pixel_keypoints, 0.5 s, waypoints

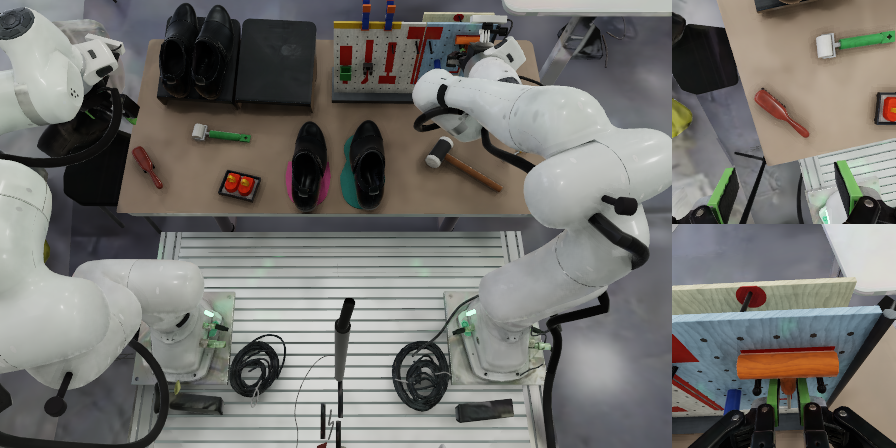R 336 -436 1237, 1 -54 84, 100 2 0, 13. L -497 -240 1091, 3 22 97, 99 16 -7, 81. Camera 1175, 0 -39 -92

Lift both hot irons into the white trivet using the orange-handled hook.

R642265499622246500640247500 L276309507315349507290344505
